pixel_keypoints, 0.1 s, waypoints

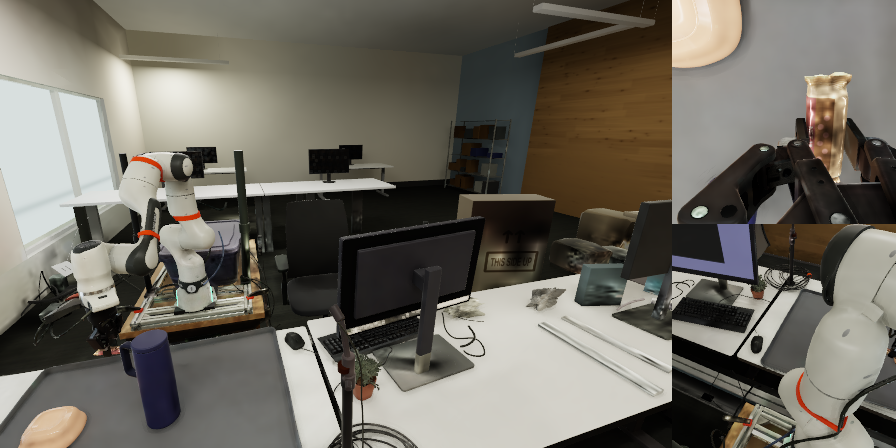R -714 395 999, 0 97 26, -8 -26 96, 28. Camera 813, 0 -96 -28

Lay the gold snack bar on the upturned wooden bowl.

R241661431246719443255707430
